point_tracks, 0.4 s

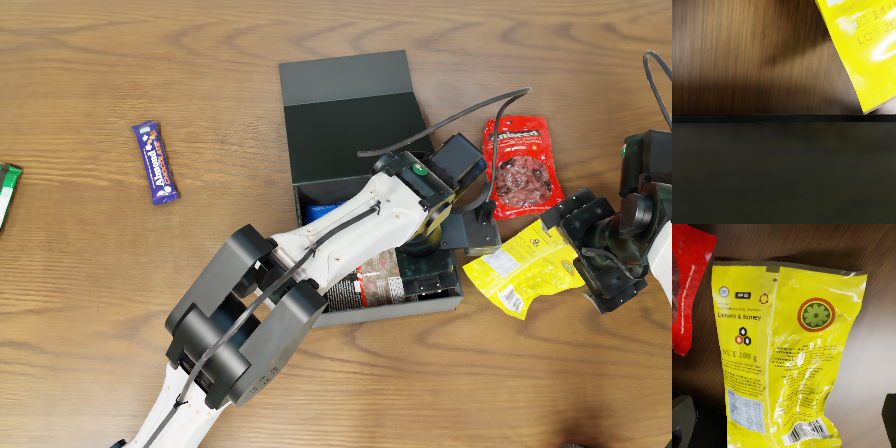R 296 42 844, -11 18 98, 51 86 -10, 89. L 124 51 918, 23 38 90, 13 90 -42, 80. Camera 901, 0 -34 -94
0: (621.0, 242.2, 0.727)
1: (547.2, 219.9, 0.850)
2: (594.3, 294.4, 0.839)
10: (415.3, 228.6, 0.811)
11: (433.0, 295.5, 0.898)
12: (419.2, 228.4, 0.939)

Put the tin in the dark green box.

0: (620.7, 242.2, 0.727)
1: (546.8, 219.8, 0.850)
2: (594.2, 294.6, 0.839)
10: (414.8, 229.2, 0.812)
11: (432.6, 298.5, 0.897)
12: (417.4, 226.9, 0.942)
